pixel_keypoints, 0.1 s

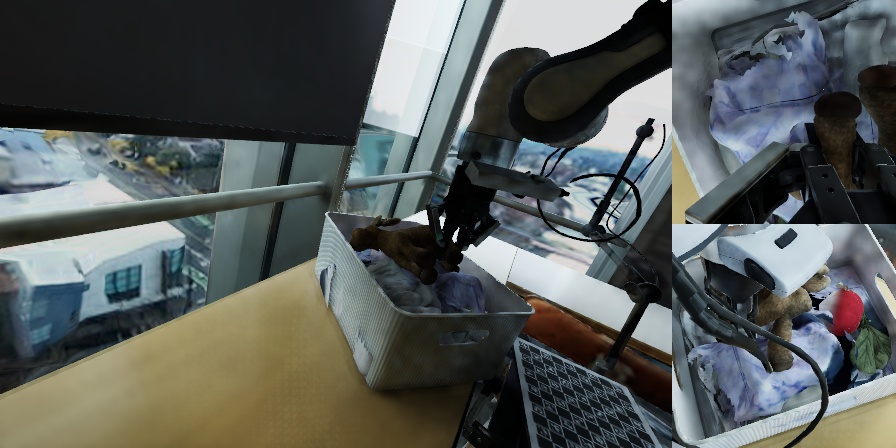R 208 57 604, -23 92 30, -97 -19 -16, 22. Camera 408, 25 -90 -35

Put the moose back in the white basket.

R624446519619541530581528522
